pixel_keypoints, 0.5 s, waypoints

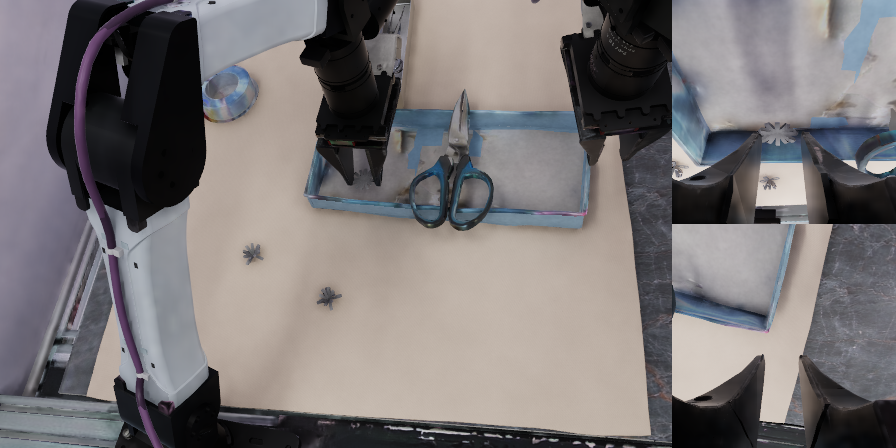R 263 -76 671, 16 25 96, 98 -10 -14, 28. L 32 -63 822, 23 49 84, 95 9 -31, 28. Camera 703, -23 -50 -84

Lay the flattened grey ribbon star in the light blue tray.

R799306500739388501796379500 L510346526547442522514437520
